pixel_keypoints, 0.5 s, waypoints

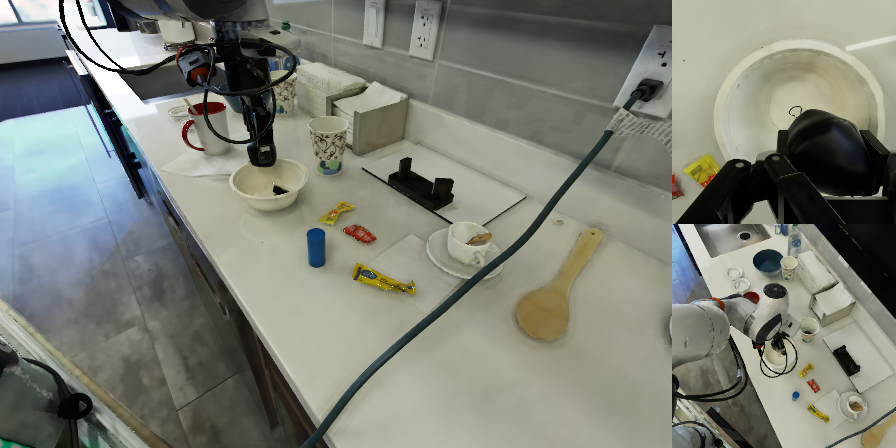R -144 -138 625, 0 80 60, -41 -55 73, 50. Camera 393, 0 -77 -64

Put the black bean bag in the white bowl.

R413343523426438551422426503
